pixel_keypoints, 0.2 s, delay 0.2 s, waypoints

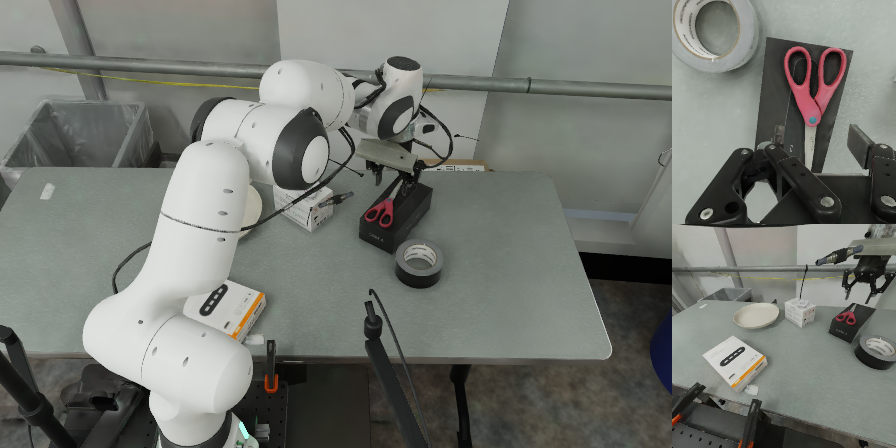R 137 -95 1417, 0 68 73, -90 -32 30, 61. Camera 1116, 0 -68 -73

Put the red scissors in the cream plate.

R556403516568465514536449515
